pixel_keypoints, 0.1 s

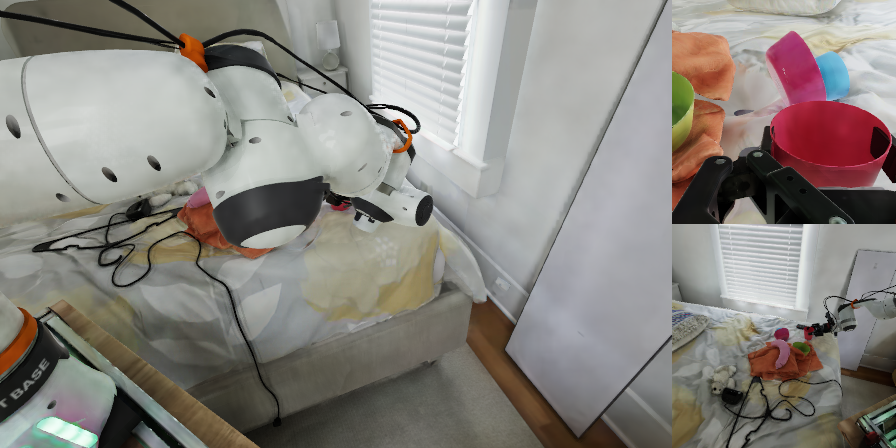R 2 -110 975, -55 -24 80, 81 -40 43, 74. Camera 535, -9 -81 -58

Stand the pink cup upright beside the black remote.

R524457501492452509506443492
